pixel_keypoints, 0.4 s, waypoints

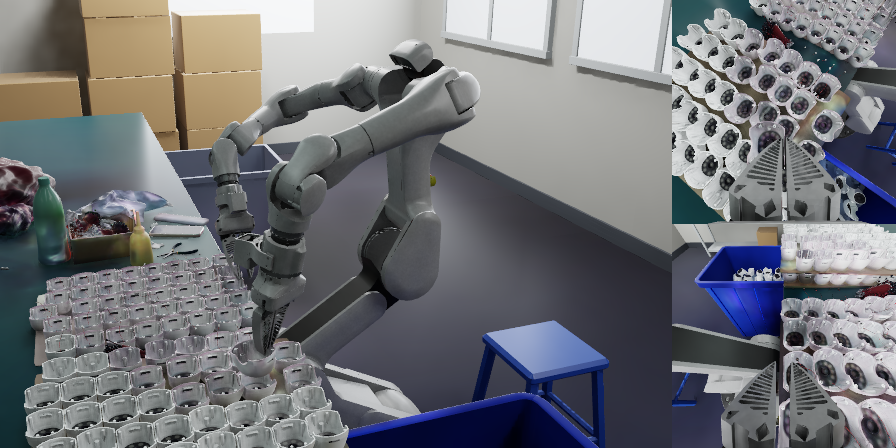R -241 130 1927, 20 96 -22, -94 12 -33, 22. L -134 228 1371, -20 86 46, 58 -28 76, 3. Base. Camera 847, 0 -94 -34

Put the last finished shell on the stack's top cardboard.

R402524506420586506401591504 L439604500431680499426685502 B499499500
